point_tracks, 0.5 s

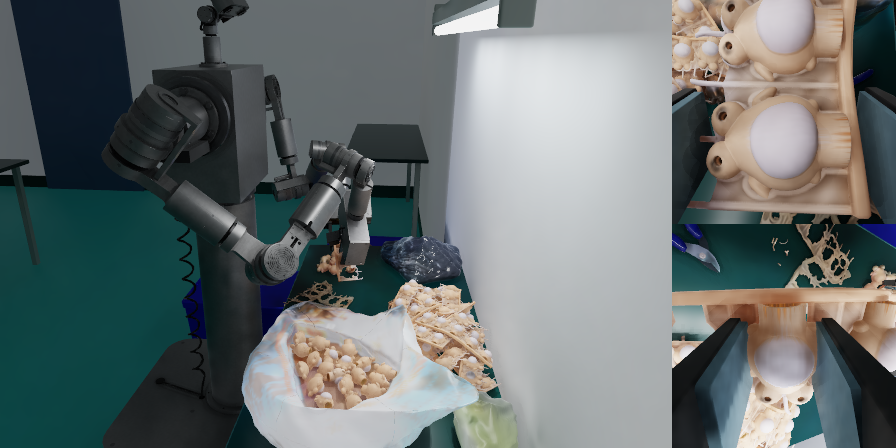R 25 74 1220, -12 63 77, -10 -78 62, 25. L 21 53 1340, 3 92 -39, -100 1 -3, 56. Camera 715, 0 -94 -34
0: (353.8, 223.2, 1.127)
1: (347.5, 262.5, 1.205)
2: (345.4, 247.1, 1.234)
10: (342.4, 203.0, 1.388)
11: (329.5, 244.3, 1.339)
12: (358.2, 243.8, 1.342)

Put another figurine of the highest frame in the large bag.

0: (357.8, 214.1, 1.056)
1: (351.7, 255.9, 1.133)
2: (350.7, 249.3, 1.147)
10: (342.6, 203.5, 1.391)
11: (337.3, 244.5, 1.343)
12: (350.9, 244.2, 1.343)
